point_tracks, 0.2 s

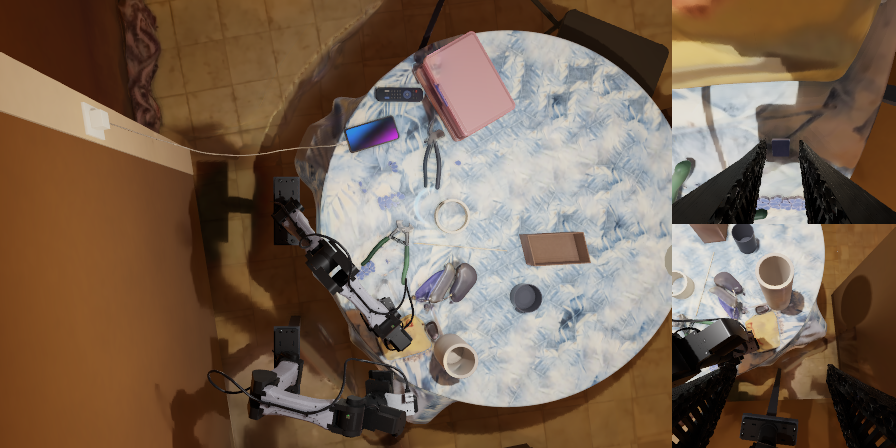R 148 442 1703, 47 -6 88, 9 100 2, 94. L 126 264 1984, -2 -2 100, -88 48 -1, 36. Camera 1992, 3 1 -100
0: (372.9, 405.2, 1.598)
1: (389.9, 369.7, 1.702)
2: (393.8, 412.3, 1.705)
10: (380.6, 316.1, 1.864)
11: (369.1, 314.1, 1.983)
12: (384.9, 305.4, 1.984)

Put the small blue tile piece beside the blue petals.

0: (373.0, 405.2, 1.598)
1: (390.0, 369.7, 1.702)
2: (393.8, 412.4, 1.705)
10: (381.2, 316.7, 1.869)
11: (374.2, 312.1, 1.989)
12: (381.1, 308.4, 1.989)
